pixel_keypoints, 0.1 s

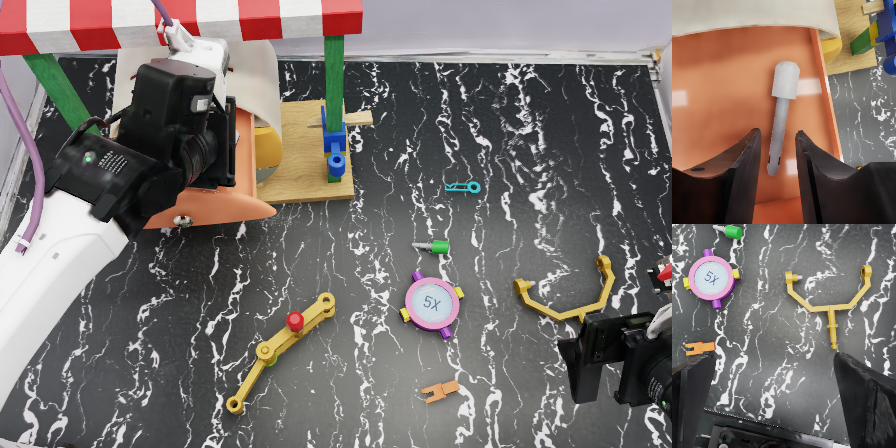R 292 119 631, -15 -47 87, 98 -16 8, 89. L -148 -85 724, 8 -36 93, 99 9 -5, 26. Camera 853, 0 -44 -90

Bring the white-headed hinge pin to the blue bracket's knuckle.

R845794500721680500822652501 L354438523400397520368392519
